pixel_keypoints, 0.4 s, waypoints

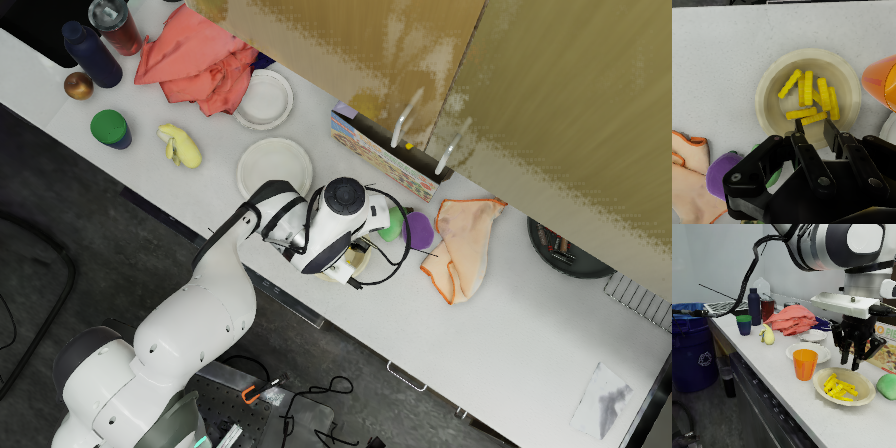R 10 31 1386, -1 22 97, -82 -56 12, 30. Camera 1460, 0 -20 -98

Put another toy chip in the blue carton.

R497526539505548537489533536
